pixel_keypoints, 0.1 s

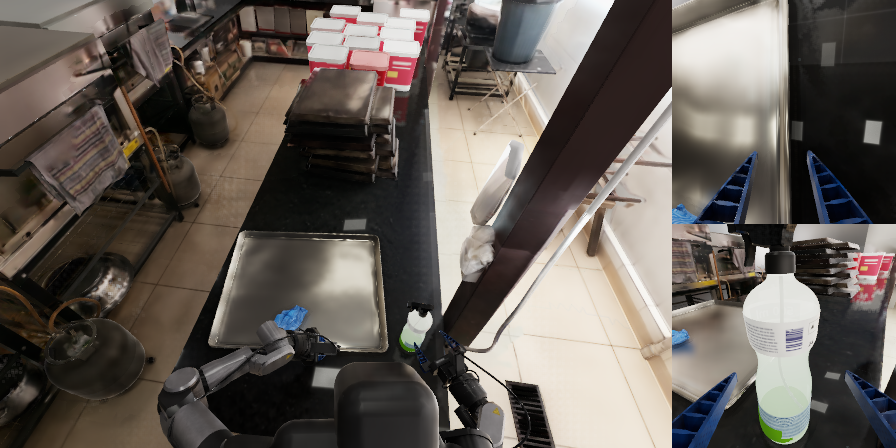R 318 396 1126, -41 -57 71, 91 -29 29, 101. L -49 448 1190, 49 34 80, -3 93 -38, 44. Camera 1240, 2 -67 -74

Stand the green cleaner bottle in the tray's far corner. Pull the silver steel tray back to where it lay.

R608702525571668523599649523 L470684518487697518488674514
